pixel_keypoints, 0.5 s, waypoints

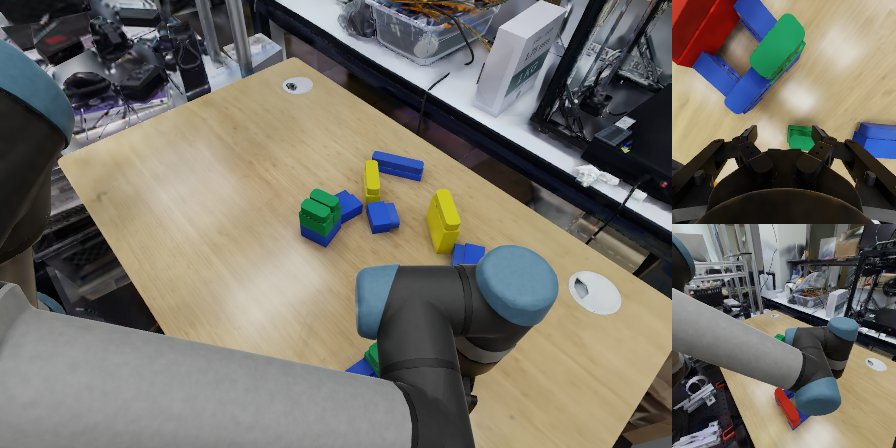R 179 232 605, 0 61 79, 19 -78 60, 85. Camera 671, 0 -61 -79

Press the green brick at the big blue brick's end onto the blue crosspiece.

R657625499634728497633628502
